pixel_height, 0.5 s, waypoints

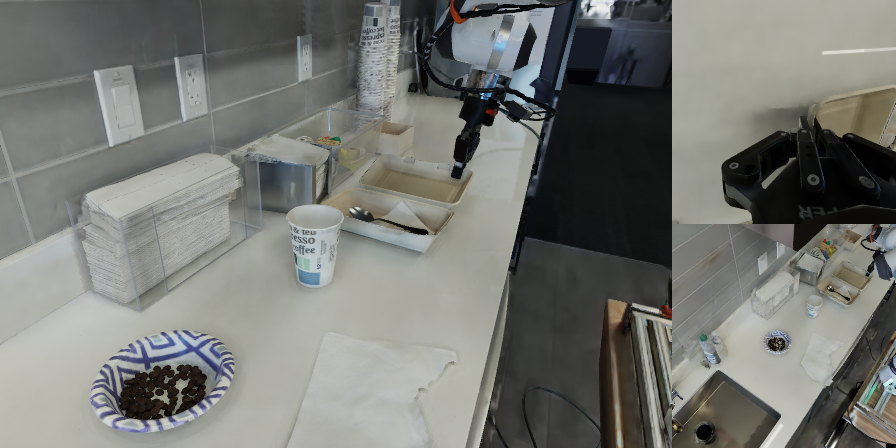R 284 367 972, -21 97 -14, -47 -23 -85, 7. Camera 435, 1 46 89, 100 -2 0

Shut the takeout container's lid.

R461152131544499476493
